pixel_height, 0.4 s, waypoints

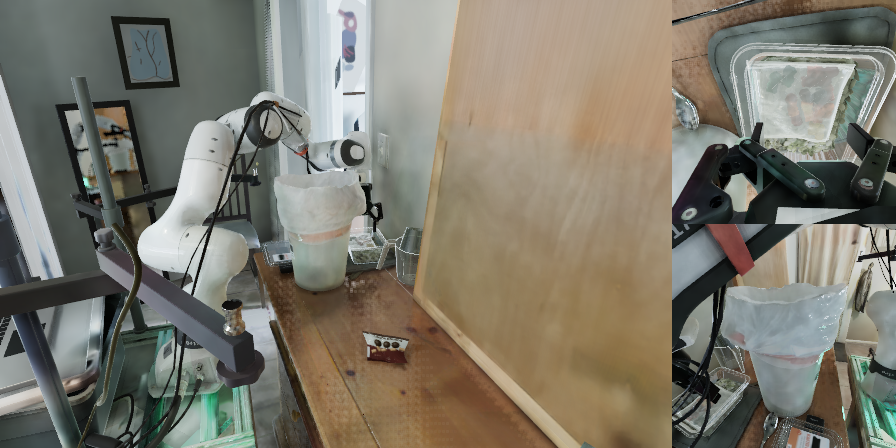R 90 550 1289, 4 95 -32, 99 1 15, 87. Camera 635, 0 37 93, 100 0 0

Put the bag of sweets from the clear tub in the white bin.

R362237070499498503501
